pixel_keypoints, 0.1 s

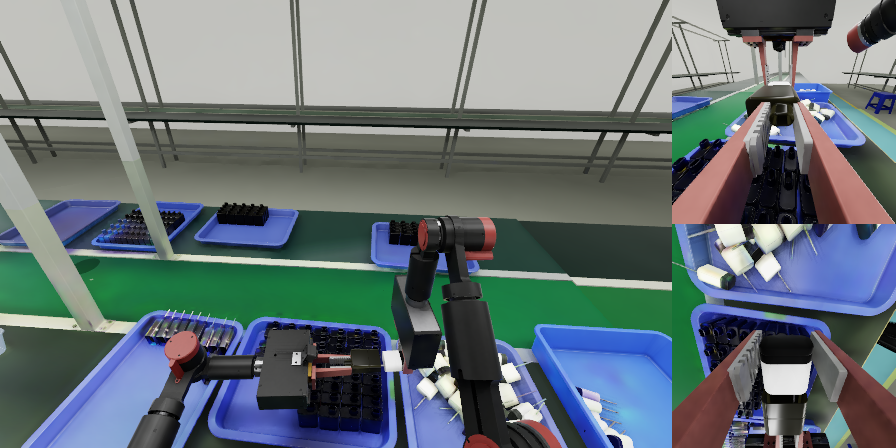R 139 269 584, 0 86 51, 4 51 -86, 37. L 17 281 579, 100 0 4, 3 51 -86, 17. Base. Camera 709, 1 -86 -51

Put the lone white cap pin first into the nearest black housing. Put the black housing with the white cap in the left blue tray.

R575637500566693473568706528 L448712500509717513508703488 B500500500
